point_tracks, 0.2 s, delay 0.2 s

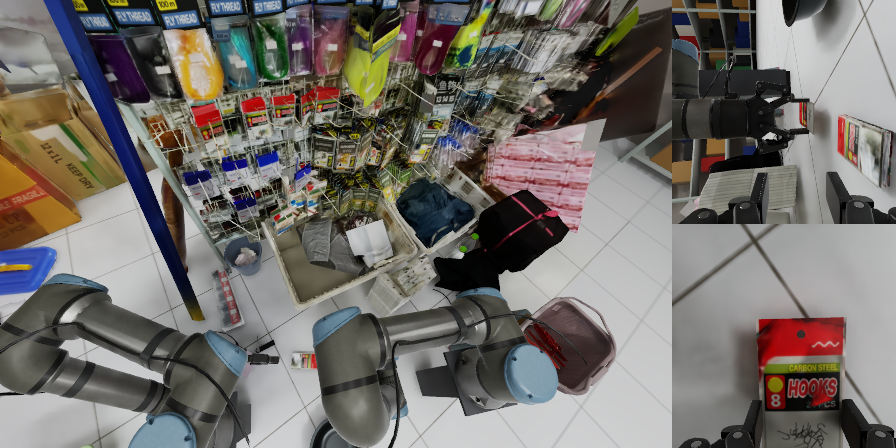R 24 586 1073, -8 54 84, -1 84 -54, 59. L -232 528 993, 97 15 21, -26 53 81, 44. Camera 1250, 8 -54 -84
0: (345.0, 361.5, 0.972)
1: (341.8, 353.6, 1.094)
2: (341.7, 375.0, 1.051)
10: (243.8, 359.2, 0.968)
11: (275.6, 361.0, 1.019)
12: (276.7, 359.4, 0.967)

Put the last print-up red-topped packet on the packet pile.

0: (307.4, 358.5, 0.963)
1: (307.7, 352.2, 1.082)
2: (306.5, 370.8, 1.045)
10: (243.8, 359.2, 0.968)
11: (275.5, 361.0, 1.019)
12: (276.7, 359.4, 0.967)
